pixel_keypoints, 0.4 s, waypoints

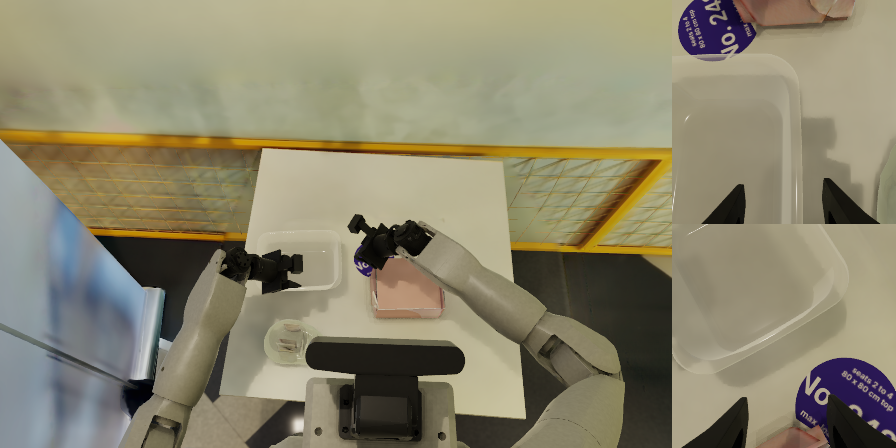R 68 71 1353, -52 17 83, 48 -75 46, 41. L -104 141 1332, 65 25 72, 5 93 -37, 40. Camera 1391, -2 -46 -89

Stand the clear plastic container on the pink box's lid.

R519486551490519543500491547 L426569502461596503460567501
